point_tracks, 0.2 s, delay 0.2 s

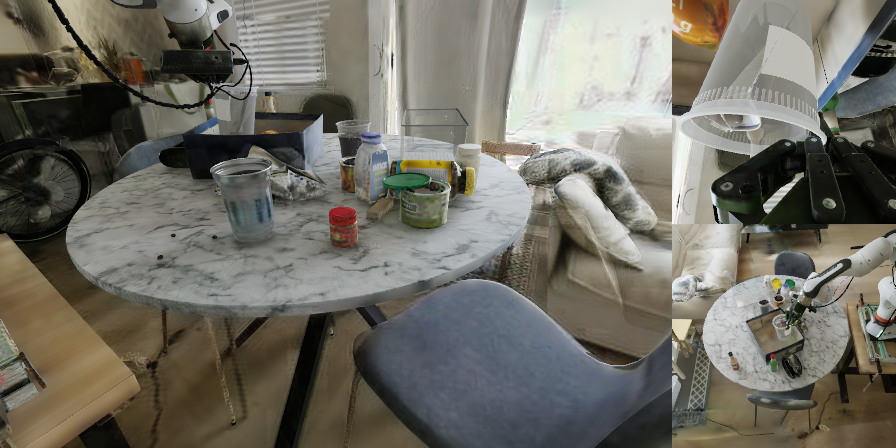R -308 -344 839, -7 35 94, -100 3 -8, 6. Camera 268, -5 -89 -45
0: (199.4, 48.8, 0.726)
1: (219.8, 88.6, 0.840)
2: (209.2, 88.5, 0.838)

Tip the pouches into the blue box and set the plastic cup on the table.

0: (224.4, 45.1, 0.748)
1: (230.2, 86.4, 0.856)
2: (222.6, 83.3, 0.853)
